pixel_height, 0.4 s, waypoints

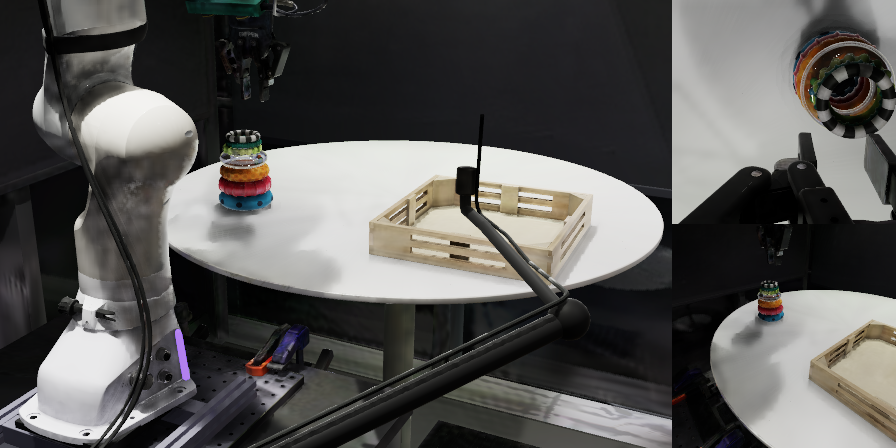R -140 296 1556, 2 100 2, -89 1 46, 34. Camera 503, 0 32 95, 100 0 0

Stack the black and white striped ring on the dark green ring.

R254090213497498502499
